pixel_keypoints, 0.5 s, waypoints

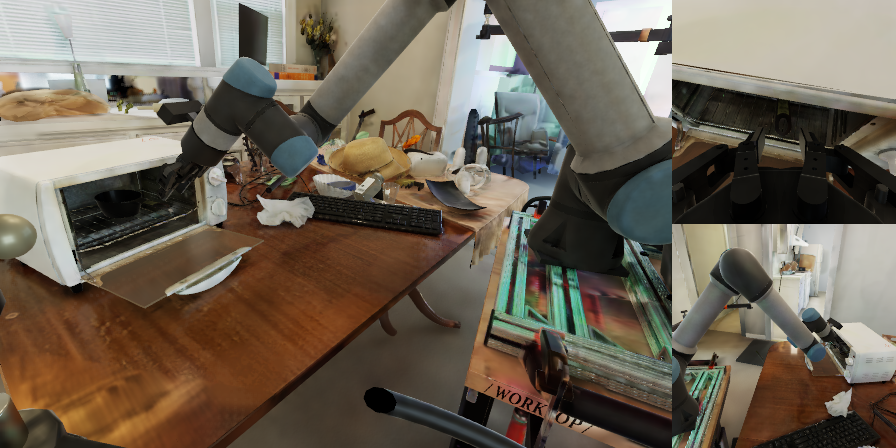R -326 -72 679, -68 57 47, 29 -38 88, 38. Camera 374, 4 -91 -41

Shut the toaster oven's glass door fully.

R444469497396516511417498513
